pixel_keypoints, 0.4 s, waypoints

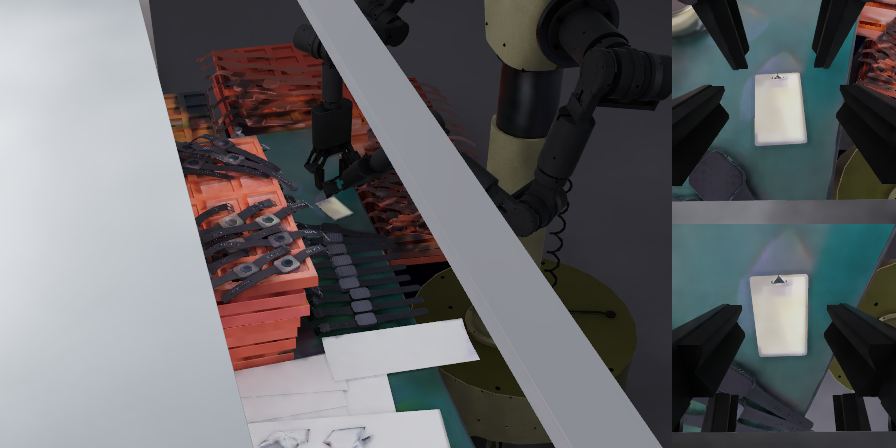R -10 -101 2388, -1 82 58, 86 -29 43, 52. L 16 -84 2349, -36 23 90, 86 -29 42, 69. Base. Camera 1364, 0 -82 -58

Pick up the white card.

R497370500485442500509430499 L526428502522441502489457502 B500500500
